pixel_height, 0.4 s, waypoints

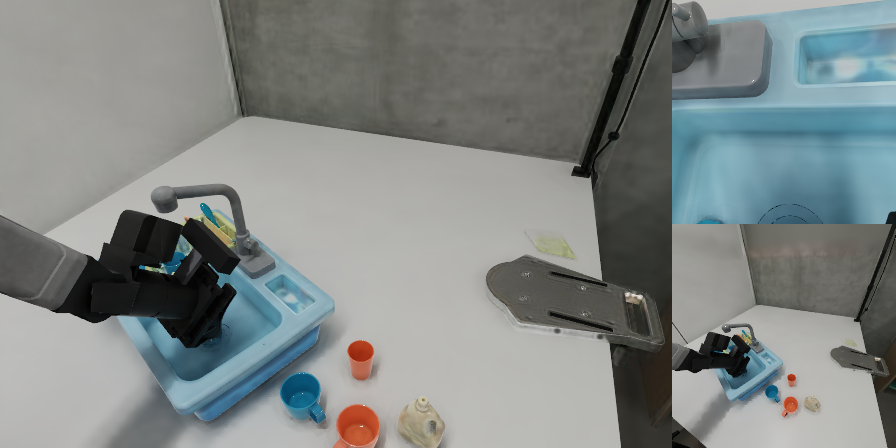R -222 491 429, 35 73 59, 70 22 -68, 42. Camera 565, -2 58 82, 100 4 0

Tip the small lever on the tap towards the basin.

R206320087499500499501
